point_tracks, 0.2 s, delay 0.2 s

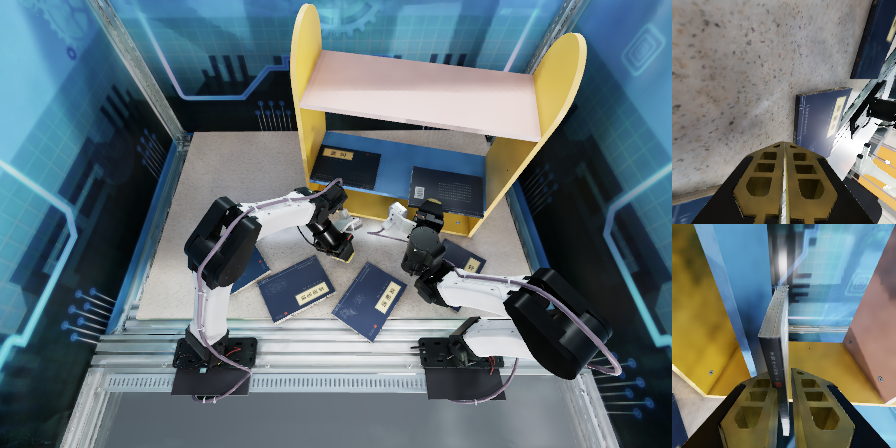R 245 -49 787, 38 -78 49, 0 -53 -85, 8. L 30 99 876, 51 67 54, 66 11 -74, 0. Camera 849, -1 -50 -86
0: (421.5, 243.2, 0.728)
1: (431.7, 207.7, 0.799)
2: (434.6, 201.2, 0.775)
10: (324.3, 231.2, 0.810)
11: (349.3, 260.0, 0.868)
12: (344.4, 258.6, 0.883)

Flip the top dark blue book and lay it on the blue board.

0: (418.3, 241.9, 0.769)
1: (428.8, 206.9, 0.835)
2: (430.8, 202.6, 0.818)
10: (324.8, 233.7, 0.810)
11: (349.2, 264.3, 0.863)
12: (344.3, 263.0, 0.878)
